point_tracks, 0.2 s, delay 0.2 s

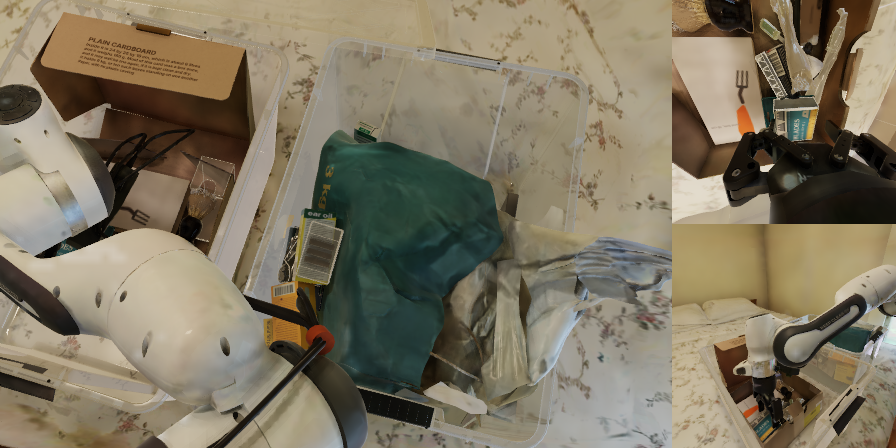R -421 34 986, -17 48 86, -29 81 -51, 88. Camera 958, 0 -33 -94
0: (51.8, 206.8, 0.883)
1: (85.4, 218.1, 1.014)
2: (50.1, 274.6, 0.958)

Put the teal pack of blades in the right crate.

0: (54.1, 212.4, 0.906)
1: (86.5, 221.6, 1.036)
2: (51.4, 277.0, 0.982)
